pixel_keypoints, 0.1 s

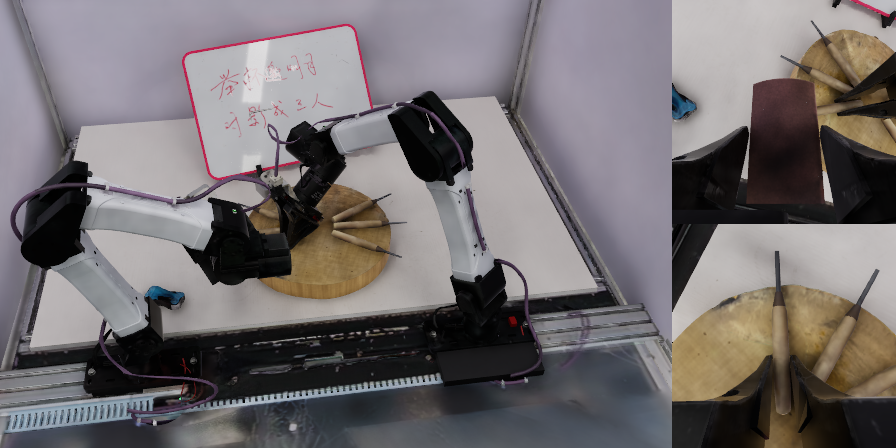R -100 32 1380, -61 79 9, -60 -54 59, 18. L -190 49 1258, -24 -25 94, 85 -53 7, 66. Camera 1041, 0 -72 -69

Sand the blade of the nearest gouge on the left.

R490466507462546511453534509 L404572501413527501382555502
